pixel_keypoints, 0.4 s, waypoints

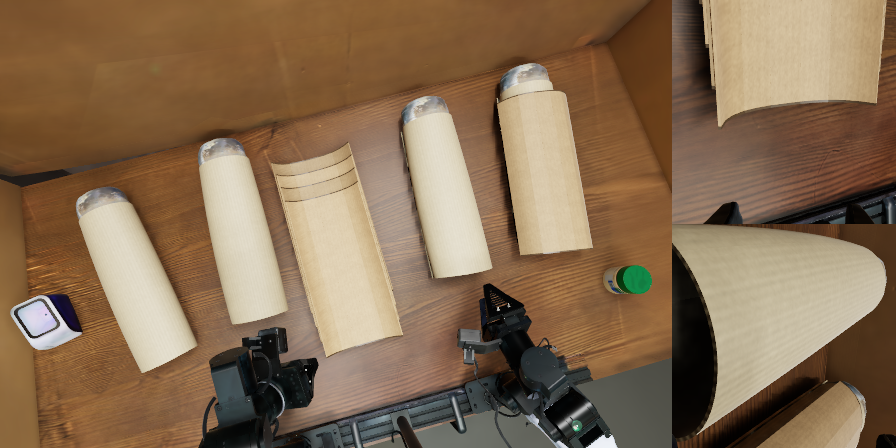R 307 148 851, -27 -75 60, -16 -58 -80, 63. L -58 258 760, 42 -16 89, 83 -31 -45, 30. Camera 1034, 0 -16 -99

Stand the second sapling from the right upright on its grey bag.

R670688544643619537649594546 L430765500480709498456715501
